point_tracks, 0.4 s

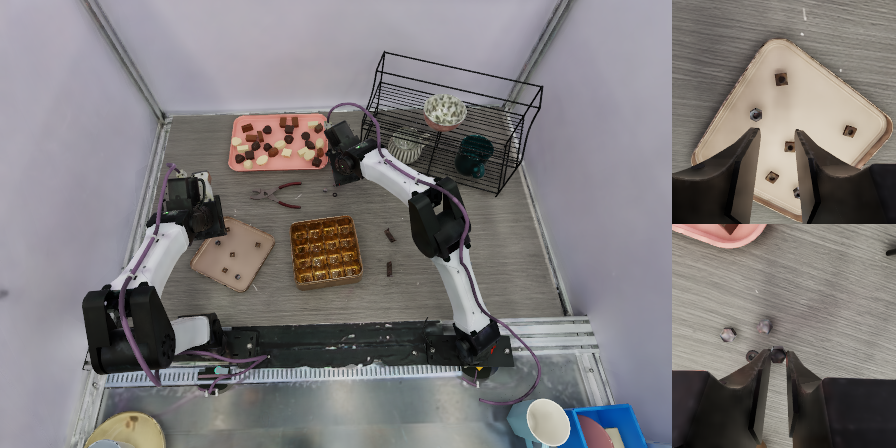R 16 -129 1066, -19 -6 98, 95 -28 16, 13. L -311 12 961, -1 -10 99, 98 -18 -1, 29. Camera 939, -1 -45 -89
0: (350.9, 176.8, 0.948)
1: (336.1, 181.0, 1.063)
2: (347.0, 178.0, 1.069)
10: (200.6, 234.6, 0.842)
11: (226.1, 226.9, 0.961)
12: (207.6, 230.3, 0.961)

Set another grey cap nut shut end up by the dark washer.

0: (352.1, 182.8, 0.966)
1: (340.9, 187.3, 1.083)
2: (347.3, 185.5, 1.086)
10: (200.5, 241.8, 0.866)
11: (223.5, 233.5, 0.986)
12: (204.8, 236.2, 0.983)
